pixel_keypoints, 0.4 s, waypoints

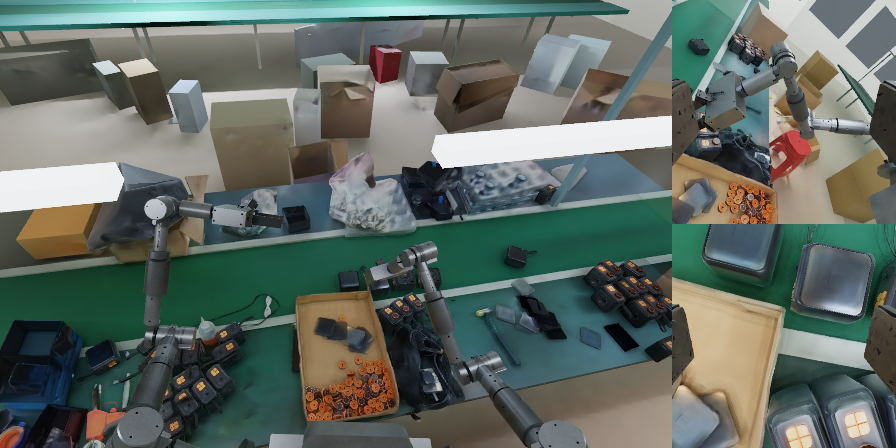R 154 203 1289, -20 35 92, 93 -23 29, 78. L -164 -7 971, 98 14 12, 10 11 -99, 78. Camera 1252, 3 -70 -71

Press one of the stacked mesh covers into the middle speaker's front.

R552571495531586496551576494 L399487500441499505443494496
